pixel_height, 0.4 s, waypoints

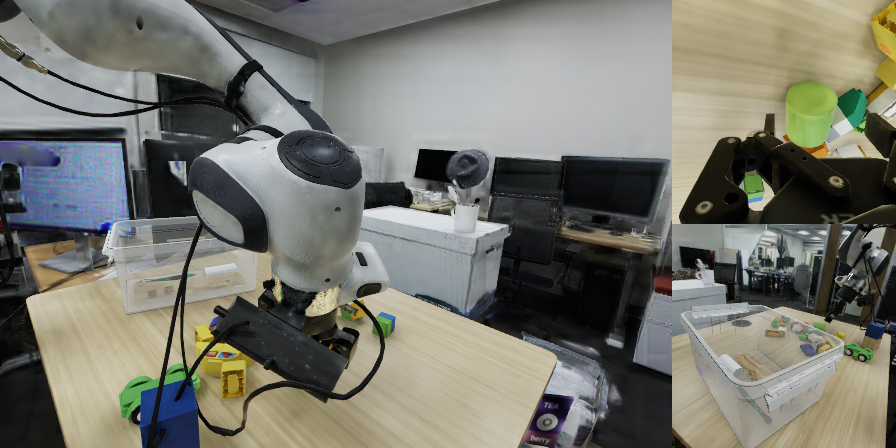R -32 308 431, -6 87 48, -89 -26 36, 81. Camera 371, 1 24 97, 100 -5 0

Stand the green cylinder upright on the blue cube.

R305363028499501499501
